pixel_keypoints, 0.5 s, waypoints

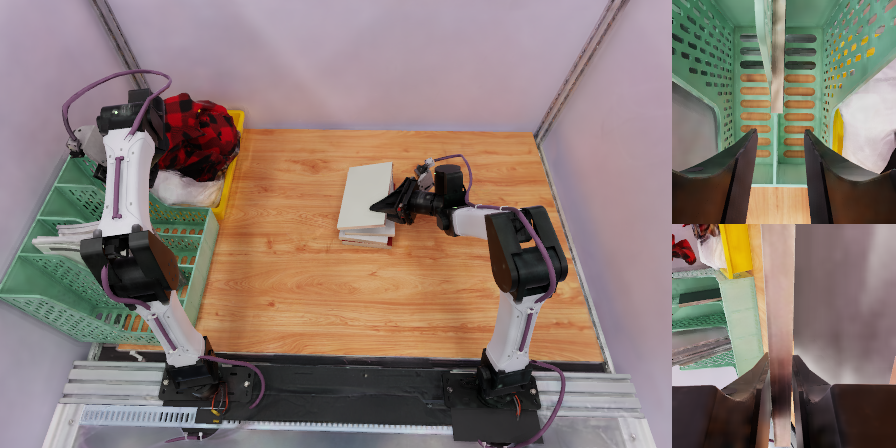R 104 -40 1023, -82 -16 55, 38 56 74, 14. L -432 -68 864, -69 36 63, 5 -84 53, 31. Camera 939, -1 -53 -85

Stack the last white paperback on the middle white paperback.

R589487498540465487548489511 L324431529295446511288473510
